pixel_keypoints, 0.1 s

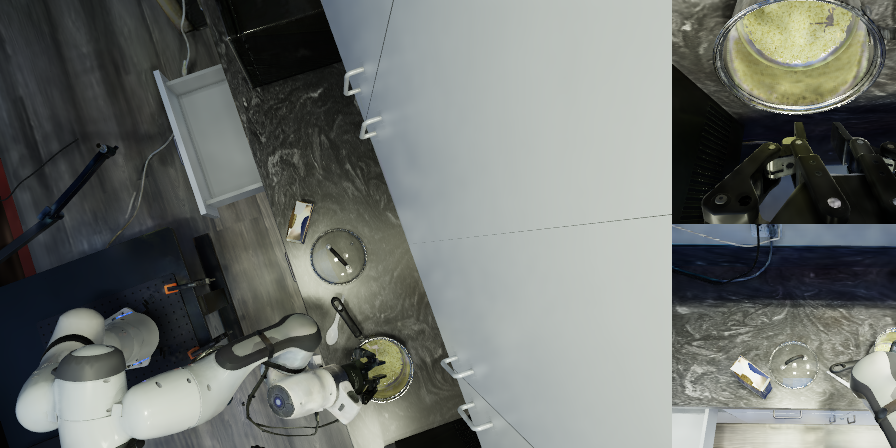R 116 379 1212, 68 4 74, -4 -99 10, 30. Camera 1404, 0 -6 -100

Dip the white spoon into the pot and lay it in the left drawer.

R487717504515706517505677519
